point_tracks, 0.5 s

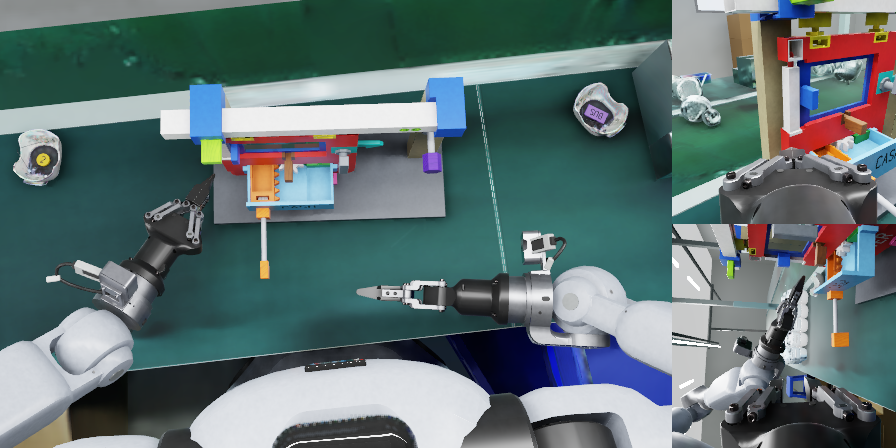R 41 93 1067, -99 -3 16, 16 10 98, 24. L -183 -67 1150, 46 -77 43, 88 47 -11, 0. Camera 1273, 0 -17 -99
0: (455.2, 296.5, 1.047)
1: (364.3, 292.1, 1.045)
2: (368.2, 292.5, 1.088)
10: (166.4, 242.6, 1.098)
11: (217.7, 181.7, 1.149)
12: (206.0, 175.5, 1.151)

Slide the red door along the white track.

0: (455.2, 296.5, 1.047)
1: (364.3, 292.0, 1.045)
2: (368.3, 292.5, 1.089)
10: (144.9, 226.7, 1.091)
11: (205.9, 175.7, 1.147)
12: (195.3, 168.0, 1.150)
